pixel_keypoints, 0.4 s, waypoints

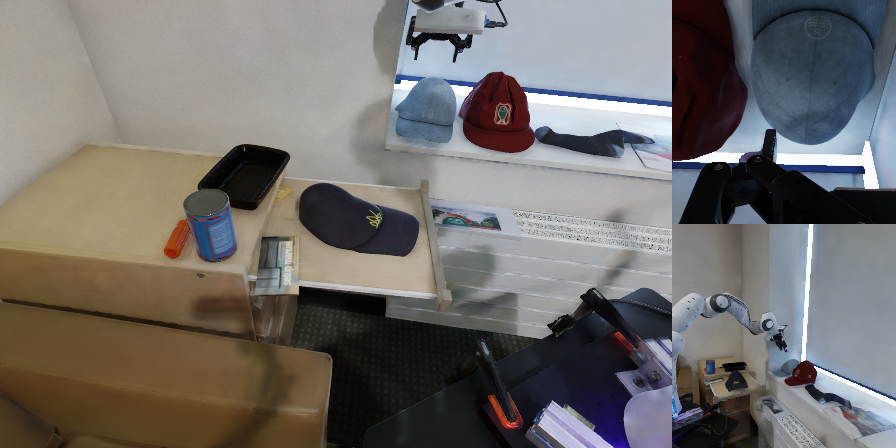R 249 -415 883, 8 42 91, -98 -14 15, 86. Camera 438, 6 -75 -66

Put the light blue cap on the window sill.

R622177436634252441589248446
